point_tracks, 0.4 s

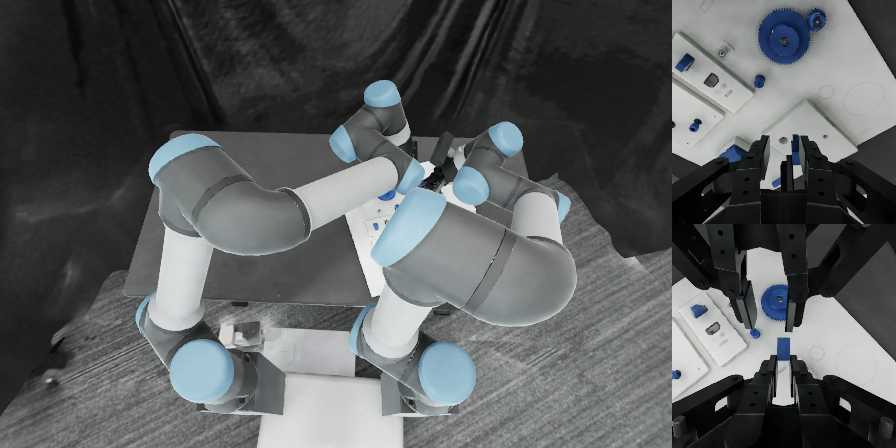R 258 -114 1092, -39 25 89, 42 -81 41, 11. L 206 -130 1085, 36 57 74, 48 -79 37, 27. Camera 1046, -2 -46 -89
0: (455.7, 167.4, 0.986)
1: (425.8, 187.6, 1.086)
2: (429.3, 179.3, 1.099)
10: (399.0, 146.8, 0.997)
11: (412.9, 171.2, 1.094)
12: (405.9, 183.8, 1.077)

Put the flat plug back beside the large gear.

0: (455.8, 167.4, 0.986)
1: (426.5, 186.1, 1.088)
2: (428.7, 180.6, 1.097)
10: (390.4, 177.9, 1.003)
11: (398.8, 199.6, 1.108)
12: (385.7, 208.7, 1.099)
